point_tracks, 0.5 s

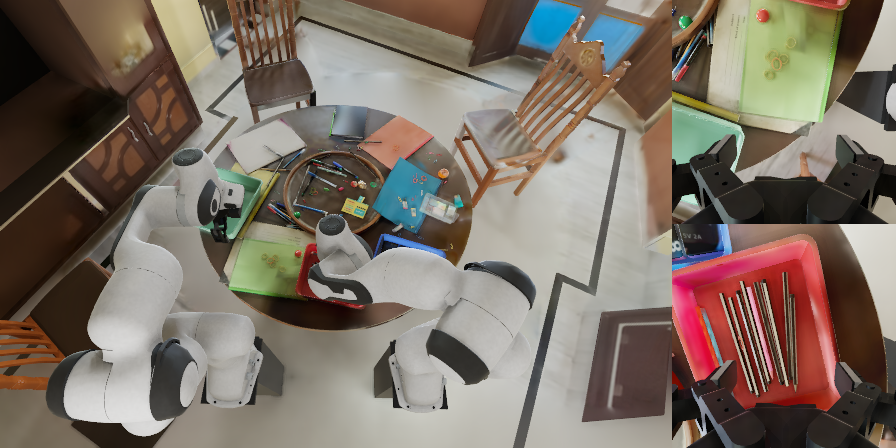R -13 165 1177, -1 50 87, -44 78 -45, 85. L -333 12 1083, 2 51 86, -1 86 -51, 85. Camera 1257, 1 -50 -87
0: (332.2, 258.4, 1.073)
1: (339.1, 260.4, 1.201)
2: (325.1, 286.6, 1.154)
10: (216.2, 206.3, 0.980)
11: (225.6, 242.9, 1.057)
12: (231.1, 213.4, 1.110)

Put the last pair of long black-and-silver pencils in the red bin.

0: (332.7, 258.8, 1.072)
1: (339.6, 260.6, 1.200)
2: (325.7, 286.9, 1.153)
